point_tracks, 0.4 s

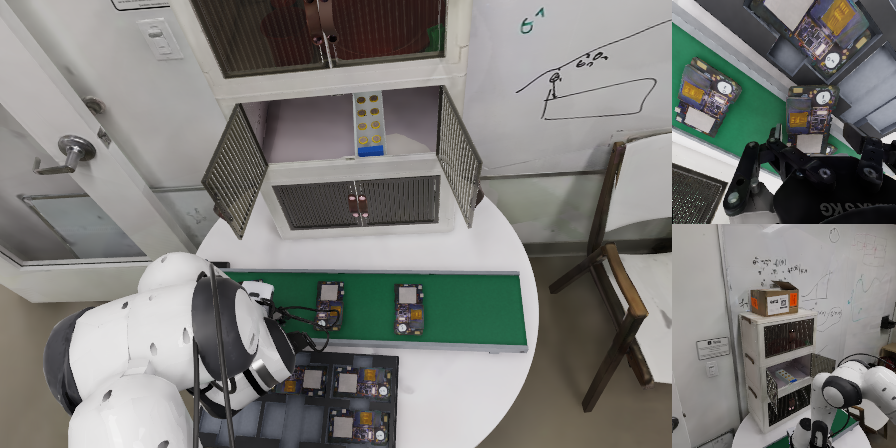R -163 258 1169, 7 30 95, -81 57 -12, 84. Camera 1166, -15 -52 -84
0: (255.2, 328.6, 1.054)
1: (284.8, 320.3, 1.175)
2: (248.3, 346.7, 1.163)

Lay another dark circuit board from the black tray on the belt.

0: (257.7, 332.9, 1.072)
1: (287.2, 324.0, 1.192)
2: (251.8, 350.1, 1.181)
